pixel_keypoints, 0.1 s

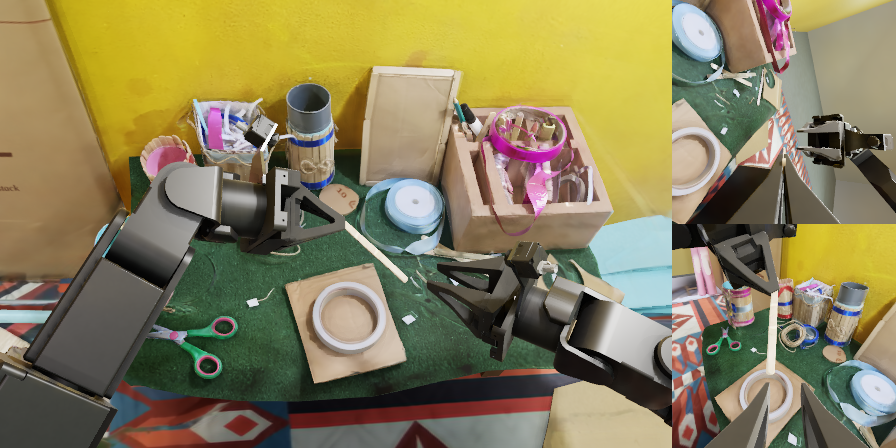R 118 61 642, -84 -32 44, 52 -72 46, 23. L -2 -2 636, 89 13 44, 46 -26 -85, 0. Camera 738, 6 -54 -84

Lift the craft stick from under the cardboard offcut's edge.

R713671492598616503621573506 L370456493481477497475482491
